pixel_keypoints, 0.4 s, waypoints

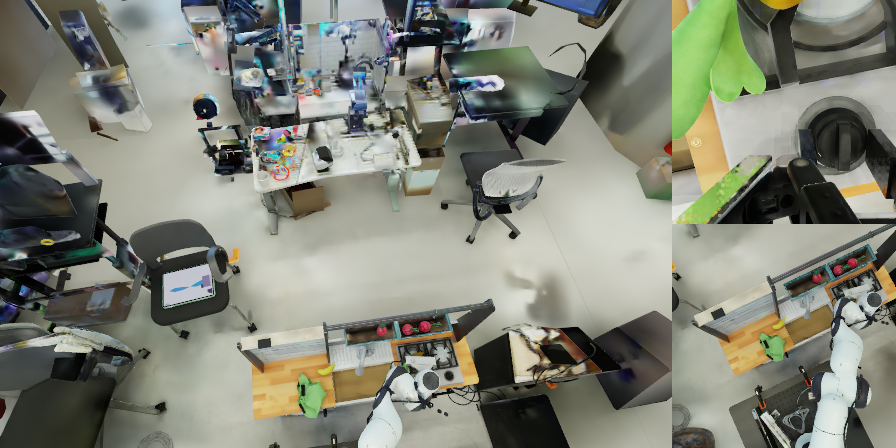R 402 765 1654, 7 42 91, 100 0 -7, 32. Camera 1851, 0 -50 -86

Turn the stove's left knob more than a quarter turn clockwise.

R586734502574732503589735500
